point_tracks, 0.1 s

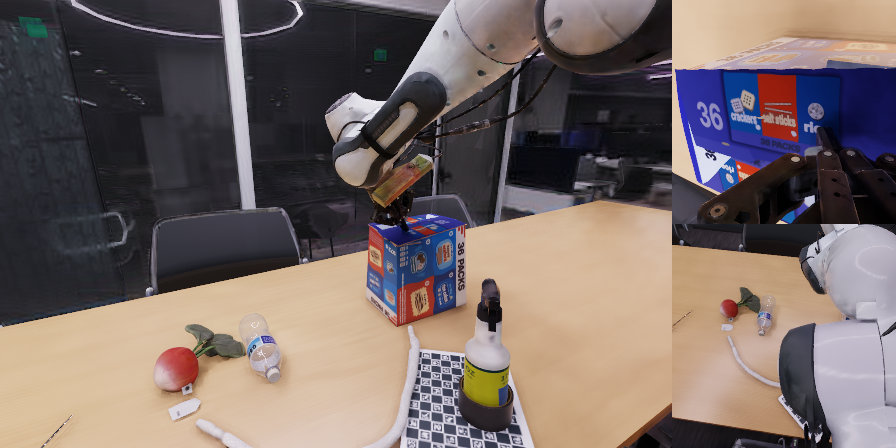R 171 6 821, 49 71 50, -76 63 -16, 0. Camera 501, -2 -96 -29
0: (384.3, 189.9, 0.760)
1: (407.1, 224.0, 0.822)
2: (401.2, 229.1, 0.819)

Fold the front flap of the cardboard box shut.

0: (385.3, 189.0, 0.771)
1: (404.9, 225.0, 0.833)
2: (399.1, 229.6, 0.829)
